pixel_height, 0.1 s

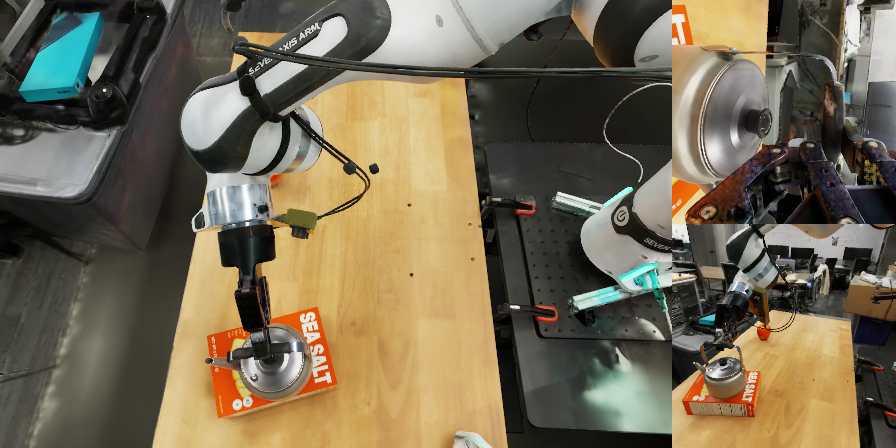R -101 597 110, 16 40 -90, 4 -92 -39, 18. Camera 809, 0 90 45, 100 0 0

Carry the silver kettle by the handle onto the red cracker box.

R261356207514500506482
